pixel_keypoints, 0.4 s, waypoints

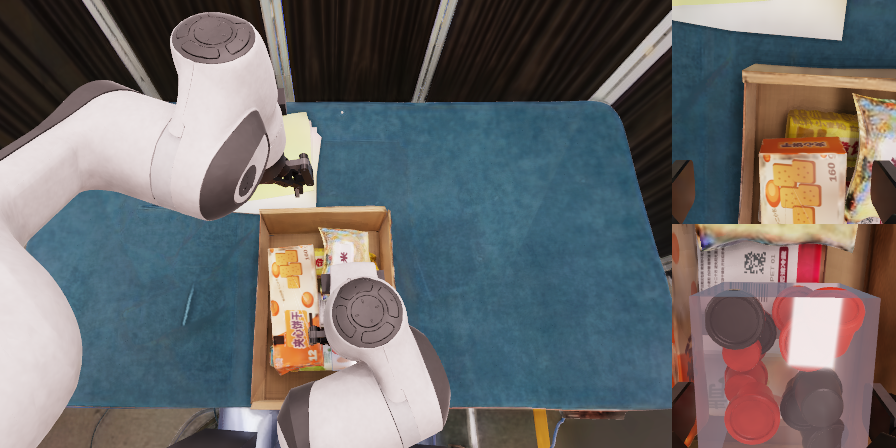R 28 193 708, -1 33 94, 100 -7 3, 83. L -108 -50 657, -2 34 94, 100 -8 4, 85. Camera 876, 1 -33 -94

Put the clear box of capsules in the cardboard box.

R523653412485667426551659427 L420399500463450500401458500
